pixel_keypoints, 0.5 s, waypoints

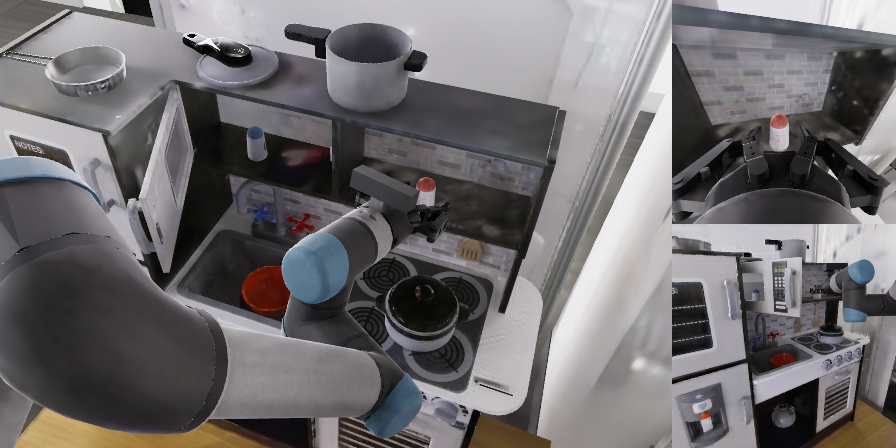R 134 -41 910, 57 -34 75, 80 42 -42, 60. Camera 850, 0 -71 -70

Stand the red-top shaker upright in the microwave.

R550496512578451502599466521
